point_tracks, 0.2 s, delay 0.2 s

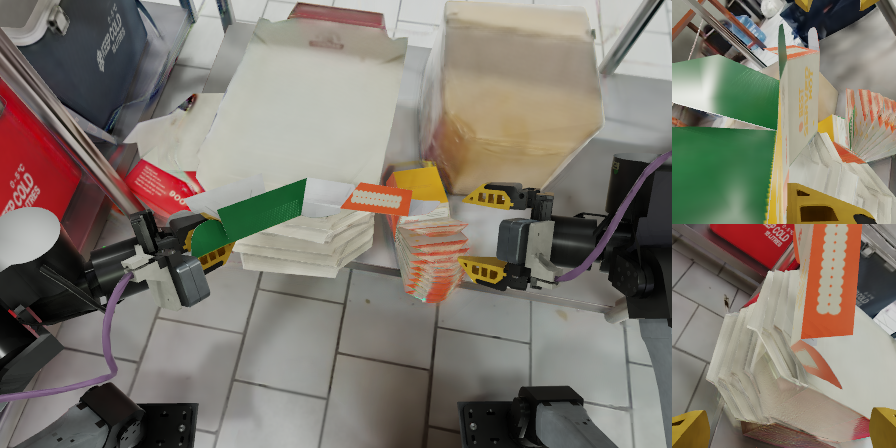R 162 8 570, -90 -11 42, 4 -98 -17, 64. L -122 11 524, 88 -32 35, 23 93 29, 2. Camera 875, 0 -43 -90
0: (581.4, 243.9, 0.520)
1: (466.9, 264.6, 0.577)
2: (473.4, 196.1, 0.562)
10: (112.6, 273.2, 0.482)
11: (228.5, 243.2, 0.527)
12: (222.8, 225.2, 0.521)

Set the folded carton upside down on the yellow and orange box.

0: (576.6, 254.7, 0.512)
1: (467.0, 271.7, 0.587)
2: (462.7, 217.8, 0.550)
10: (112.5, 275.4, 0.487)
11: (229.6, 253.5, 0.528)
12: (226.2, 237.7, 0.520)
